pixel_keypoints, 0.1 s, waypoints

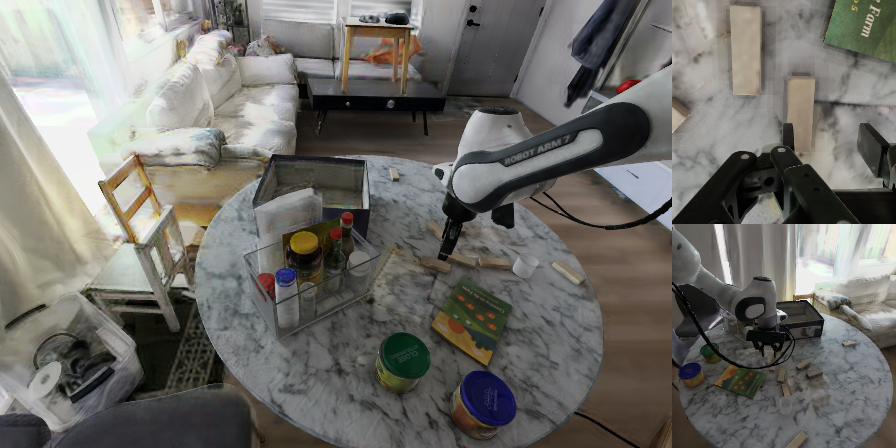R 263 62 792, -5 76 64, -39 58 -72, 51. Camera 609, 6 -77 -63

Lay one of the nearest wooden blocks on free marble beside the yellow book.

R619481522608525521603554514
